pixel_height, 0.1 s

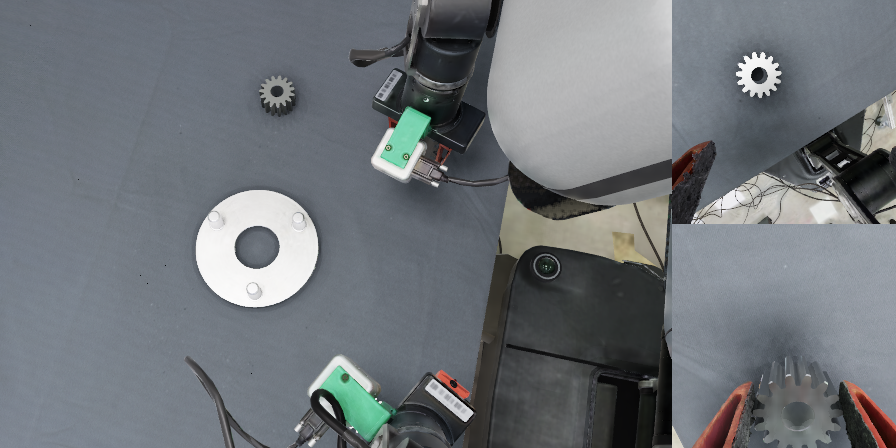R 93 779 357, -7 98 -16, -87 2 50, 42. L 64 705 52, 5 95 30, 64 -26 72, 90. Camera 831, 0 95 32, 100 0 0

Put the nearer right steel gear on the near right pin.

R405147073500498502488
